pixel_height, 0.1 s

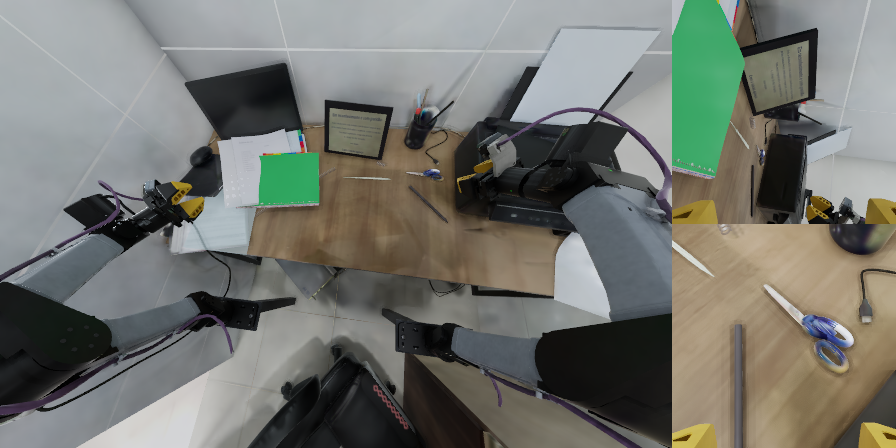R 325 441 287, -31 70 64, 83 -13 55, 48. L -423 439 253, 66 17 73, 9 -98 15, 50. Camera 628, -6 94 34, 100 6 0

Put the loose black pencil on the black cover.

R463184180493496506499 L193194190500500500499
